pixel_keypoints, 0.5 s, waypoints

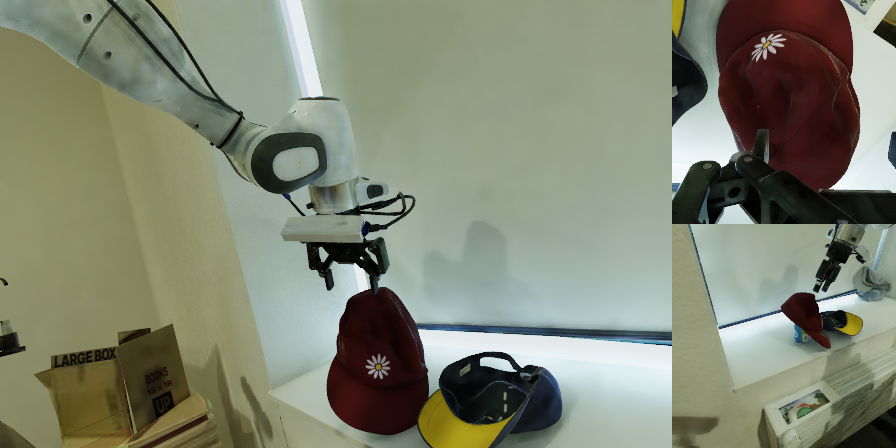R 31 123 710, 16 92 36, -90 0 43, 85. Camera 354, -25 -97 2

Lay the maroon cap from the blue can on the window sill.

R510562527542648531499640521
